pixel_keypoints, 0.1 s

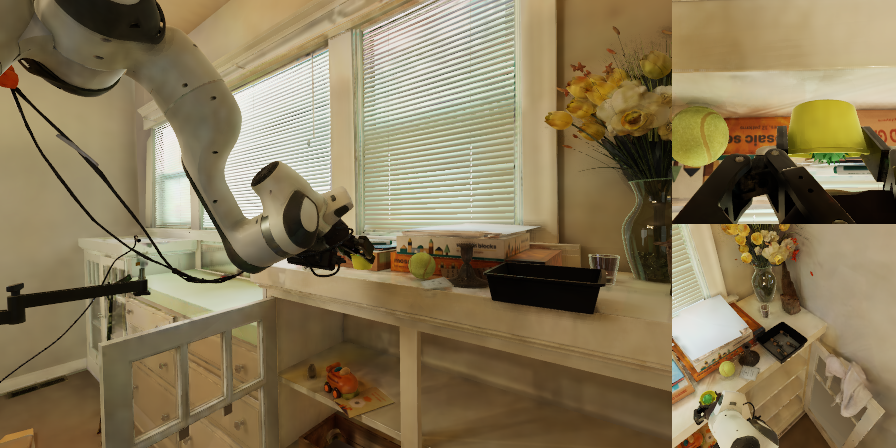R 65 85 824, 58 52 62, -72 -2 69, 56. Camera 164, -2 -100 -3

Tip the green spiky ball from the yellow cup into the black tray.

R509473466542514485530514452
